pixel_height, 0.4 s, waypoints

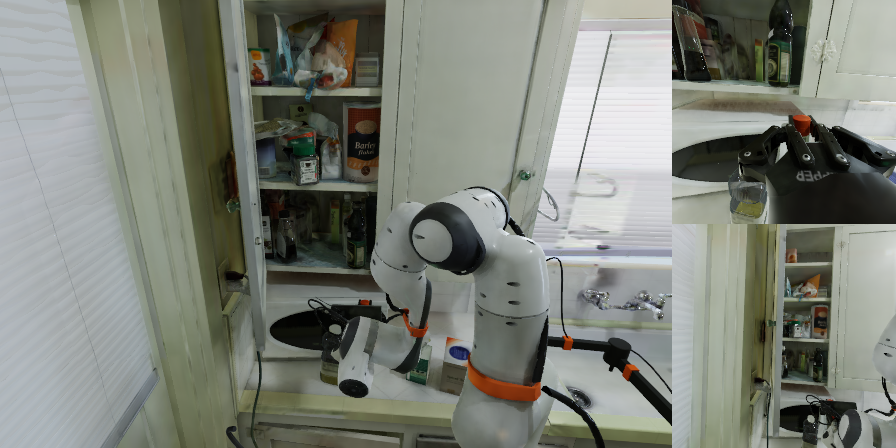R 91 659 980, 14 0 99, 99 -6 -14, 29. Camera 978, 0 37 93, 100 0 0

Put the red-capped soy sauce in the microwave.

R369330218503495502471
